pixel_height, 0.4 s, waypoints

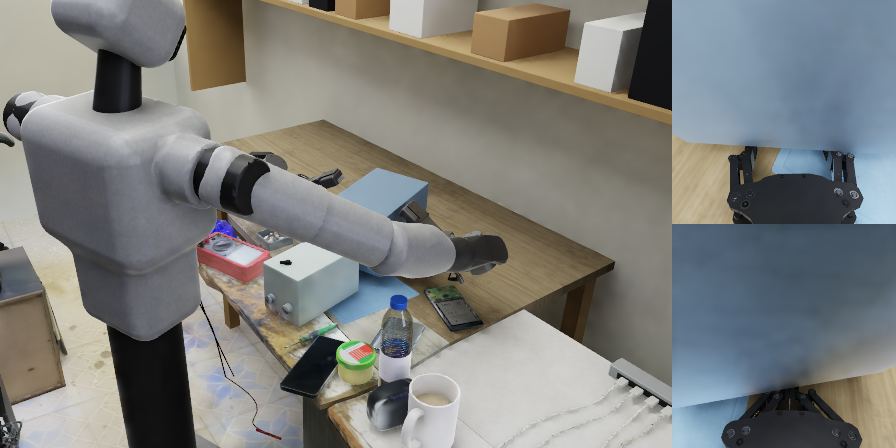R 157 817 1350, -49 50 71, 70 -26 67, 0. L 46 811 1420, 76 55 -35, -48 10 -87, 72. Camera 831, 0 47 88, 100 -1 0

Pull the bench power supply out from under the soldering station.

R403257026502500497500 L356240035499500496500
